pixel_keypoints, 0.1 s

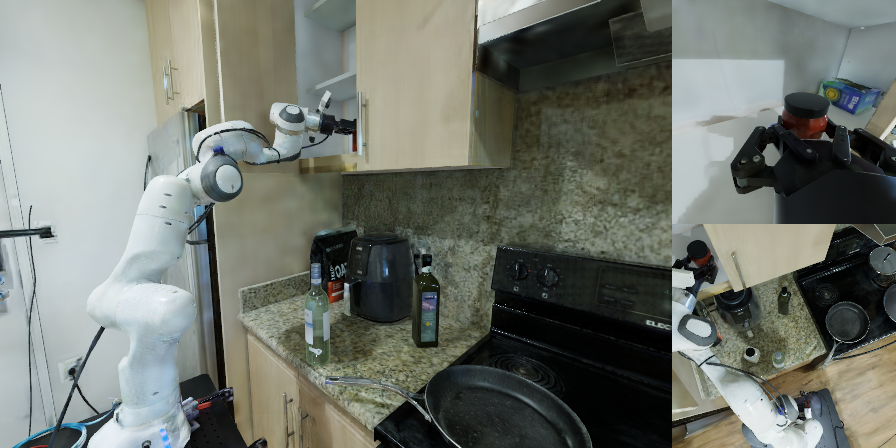R 101 -360 1139, 98 13 16, 15 13 -98, 72. Camera 550, -2 -99 -14

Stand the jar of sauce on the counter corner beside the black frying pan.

R496348499524358482528354517
